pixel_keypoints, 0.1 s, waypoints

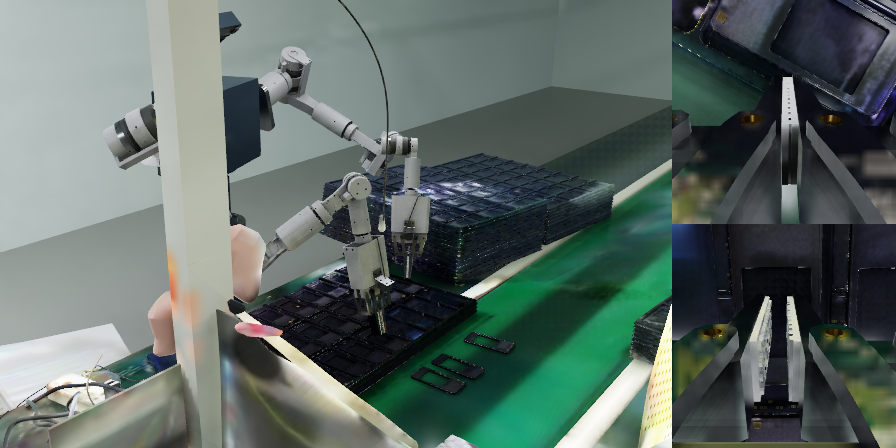R 93 227 1682, 17 96 20, -64 26 -72, 8. L 186 125 1982, -4 100 3, -99 -5 15, 0. Camera 849, 0 -94 -34

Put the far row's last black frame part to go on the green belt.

R534584503547657504537665501 L573503499567571500575572500
